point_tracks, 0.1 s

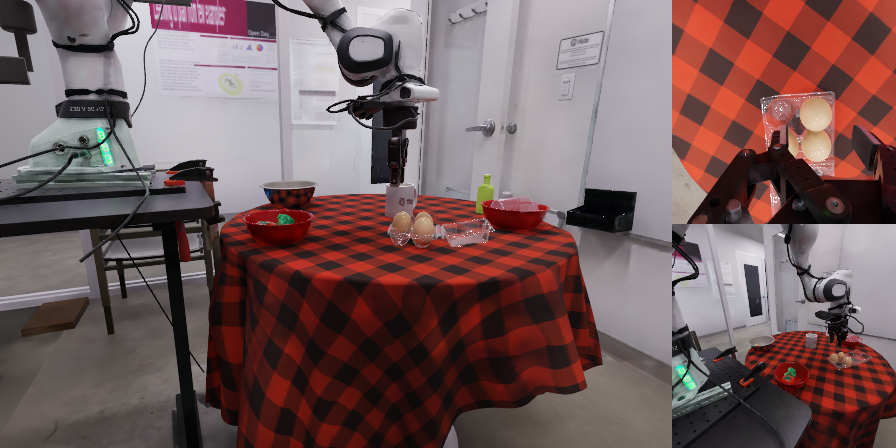R 139 -94 835, 0 97 23, 31 -22 93, 61. Camera 248, 0 -97 -24
0: (399.8, 127.2, 0.807)
1: (394.6, 184.3, 0.797)
2: (400.1, 180.2, 0.873)

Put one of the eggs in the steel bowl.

0: (403.7, 128.2, 0.809)
1: (398.3, 185.4, 0.801)
2: (404.4, 180.6, 0.876)
